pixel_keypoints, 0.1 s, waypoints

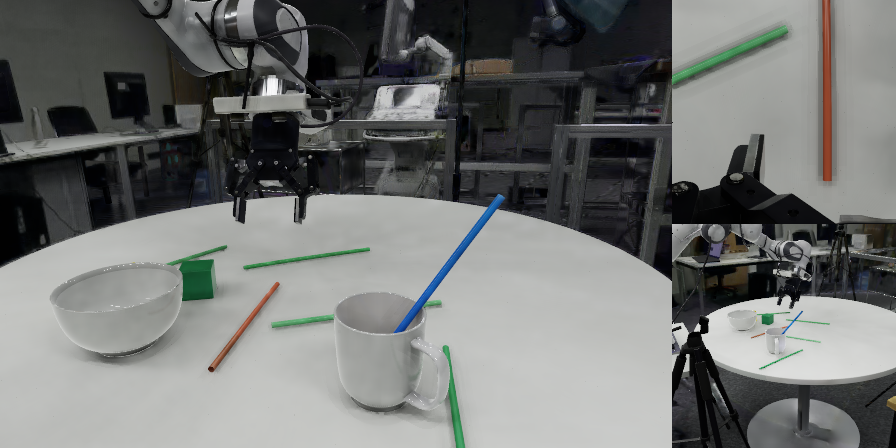R -102 0 699, -4 98 -17, -98 0 20, 88. Camera 307, -3 -96 -28

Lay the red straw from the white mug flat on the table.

R439387505464500504401497502
